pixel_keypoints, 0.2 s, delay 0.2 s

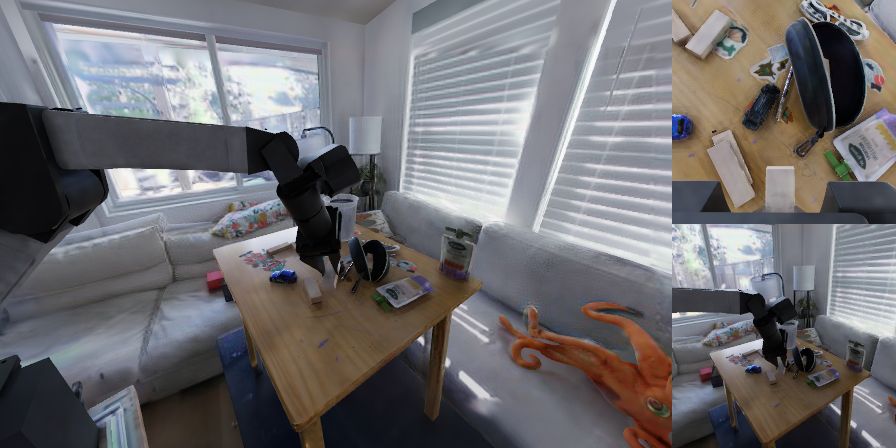R -14 92 462, 25 59 77, 97 -13 -22, 22. Camera 355, -3 -92 -38

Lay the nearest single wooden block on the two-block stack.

R471512567473562550482558577
